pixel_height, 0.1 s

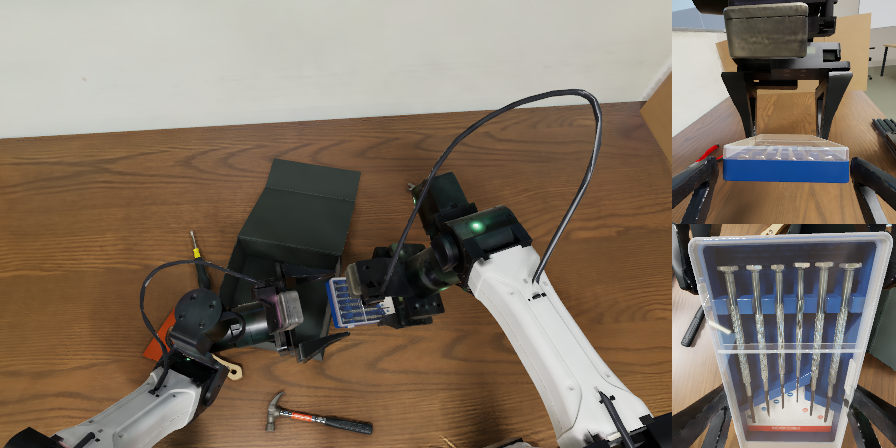R 63 669 221, -53 85 -4, -22 -10 97, 69. L -5 648 204, 97 1 23, 23 11 -97, 84. Camera 870, 0 89 46, 100 0 0

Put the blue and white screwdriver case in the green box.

R379297201500500500489 L310307239497498500499
